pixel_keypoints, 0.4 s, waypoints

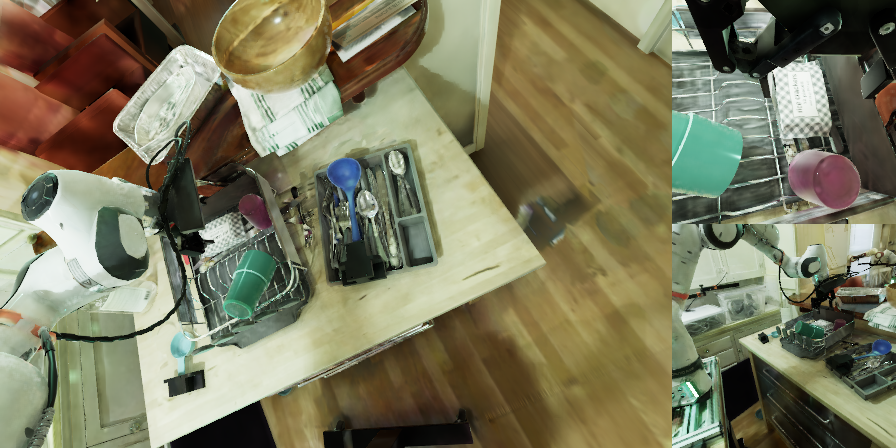R -294 -1 757, 28 11 95, -27 -95 18, 85. Camera 766, -34 -28 -89

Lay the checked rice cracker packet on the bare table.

R341494520384532519371471518
